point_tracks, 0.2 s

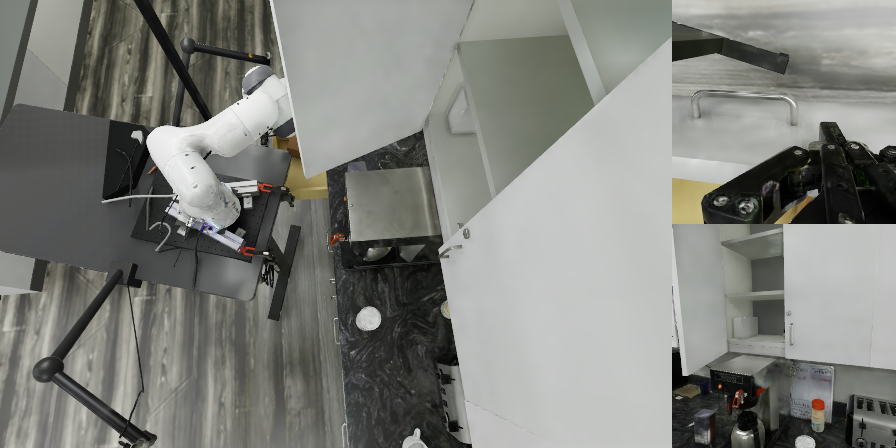R -334 -379 1701, 1 50 87, -6 -86 50, 0. Camera 1421, 0 -31 -95
0: (262.2, 127.4, 1.597)
1: (266.9, 147.3, 1.696)
2: (267.1, 144.2, 1.706)

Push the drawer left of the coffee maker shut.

0: (270.2, 127.1, 1.595)
1: (276.9, 146.6, 1.694)
2: (277.0, 143.4, 1.704)
